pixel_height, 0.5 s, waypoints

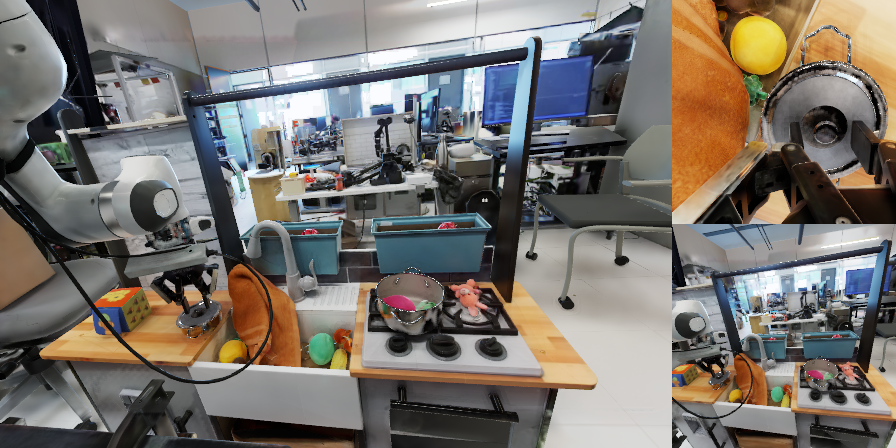R -367 369 526, 1 100 0, -95 1 -30, 42. Camera 423, -4 35 93, 99 11 0

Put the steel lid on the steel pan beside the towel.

R188290103500500500501
